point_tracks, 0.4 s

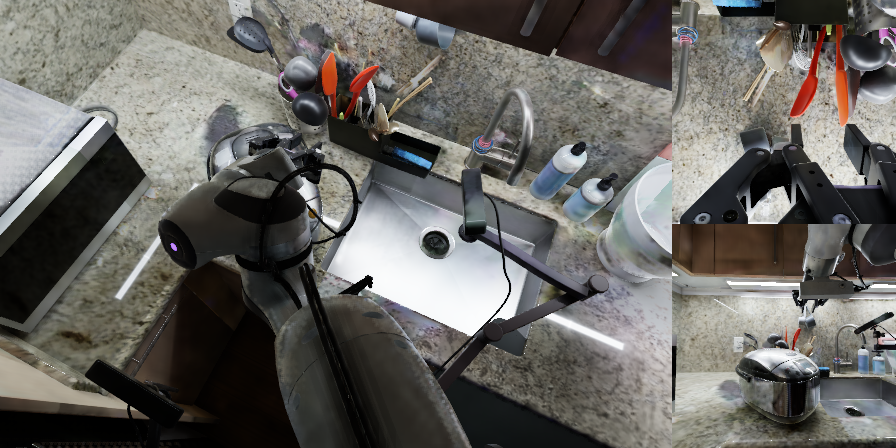R -52 -144 773, 40 -49 77, -89 -40 21, 34. Camera 1008, 0 -43 -90
0: (272.8, 170.7, 0.680)
1: (320.6, 149.8, 0.767)
2: (294.1, 139.0, 0.779)

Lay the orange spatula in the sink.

0: (271.5, 144.2, 0.728)
1: (317.4, 125.6, 0.811)
2: (292.8, 115.4, 0.823)
